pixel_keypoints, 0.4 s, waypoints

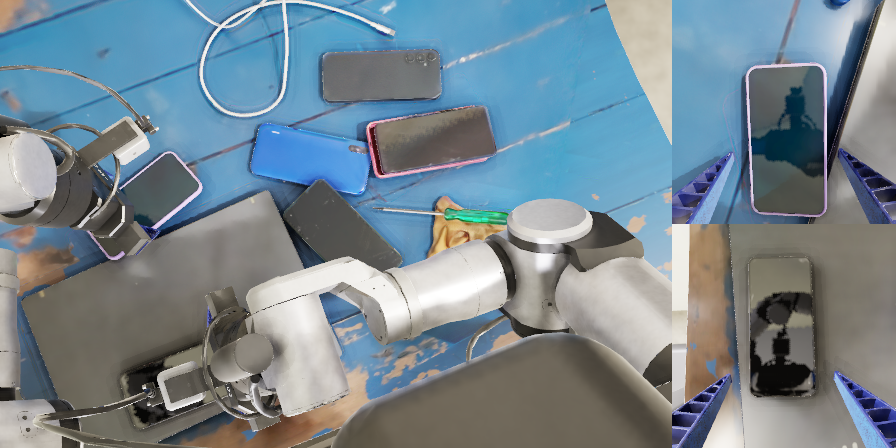R -141 180 922, -43 29 86, -36 -92 13, 103. L -275 -27 976, 29 3 96, 66 71 -22, 103. Camera 997, 0 -16 -99

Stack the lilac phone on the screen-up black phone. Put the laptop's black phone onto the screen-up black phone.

R412697530396777527368654525 L250462514330517514279424511
